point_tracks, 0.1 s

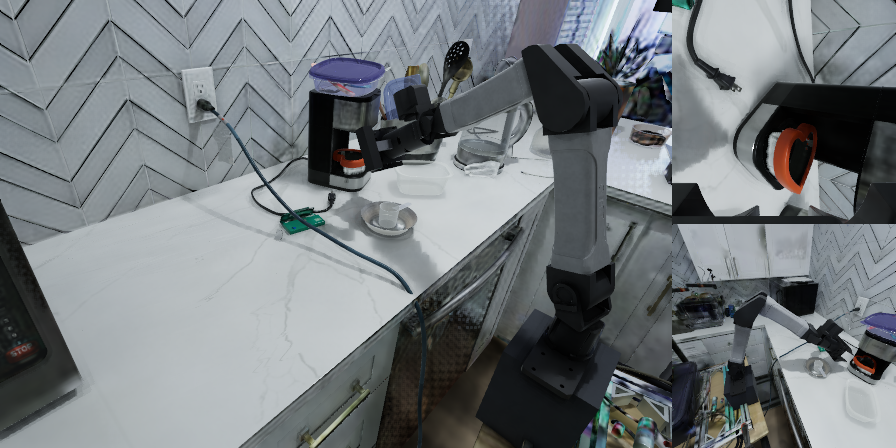R 105 -175 960, -58 13 80, -28 -96 -5, 43. Camera 488, 5 -84 -53
0: (413.3, 139.5, 0.864)
1: (381.2, 166.3, 0.962)
2: (374.3, 142.0, 0.959)

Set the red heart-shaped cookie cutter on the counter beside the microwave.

0: (410.1, 142.6, 0.877)
1: (379.1, 168.7, 0.976)
2: (371.4, 144.9, 0.971)
